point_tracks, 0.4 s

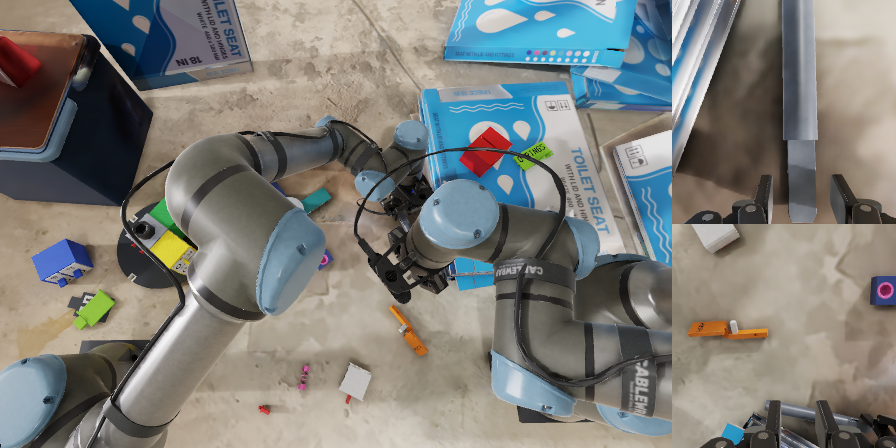R 141 88 664, -1 33 94, -59 -76 26, 26. L 193 -31 988, 9 55 83, -92 37 -14, 42. Camera 945, 1 -33 -94
0: (423.2, 253.4, 0.551)
1: (415.1, 277.8, 0.658)
2: (400.1, 259.4, 0.670)
10: (404.9, 187.5, 0.889)
11: (392.2, 217.4, 0.984)
12: (410.9, 209.7, 0.993)

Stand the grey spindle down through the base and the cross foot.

0: (423.1, 253.5, 0.551)
1: (415.0, 277.7, 0.658)
2: (400.2, 259.5, 0.670)
10: (404.7, 189.2, 0.894)
11: (391.9, 218.8, 0.989)
12: (410.7, 211.2, 0.998)
